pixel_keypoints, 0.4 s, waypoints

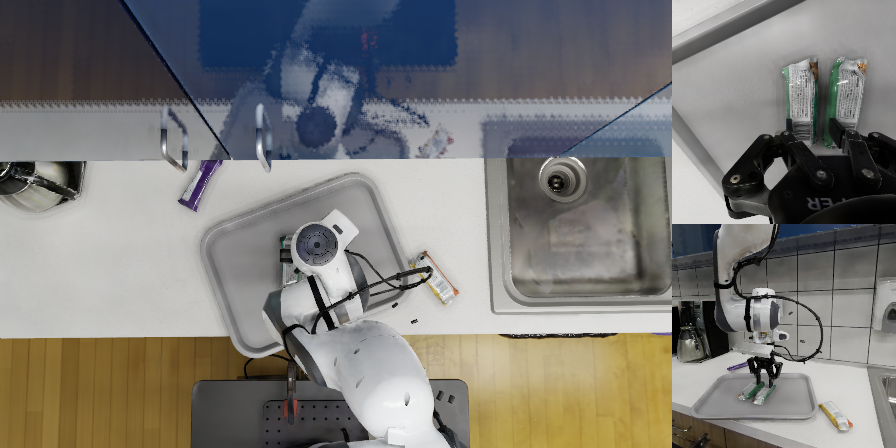R -47 74 1370, -5 12 99, -100 -1 -4, 50. Camera 1414, 1 -12 -99

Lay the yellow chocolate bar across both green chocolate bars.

R518559466534557469498571469
